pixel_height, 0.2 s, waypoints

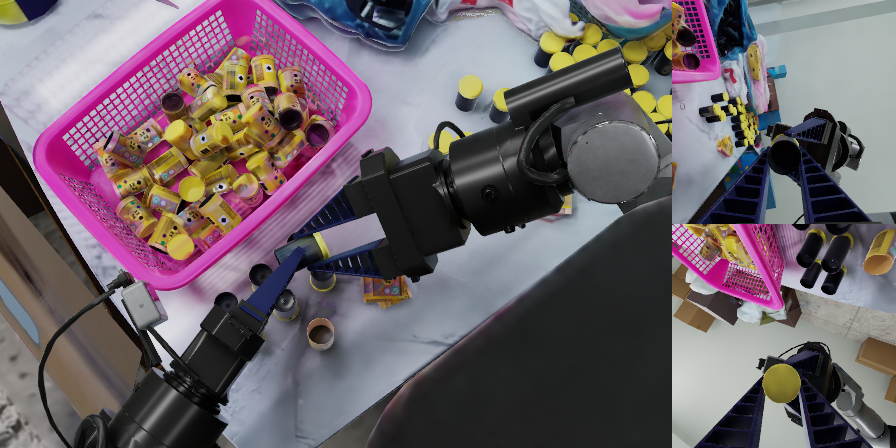R -24 684 215, -85 51 -13, 40 47 -79, 32. L -40 686 206, 55 -9 83, 8 -99 -15, 28. Camera 899, 0 94 33, 100 0 0

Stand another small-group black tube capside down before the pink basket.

R311248215500500500511 L295258213500500500491
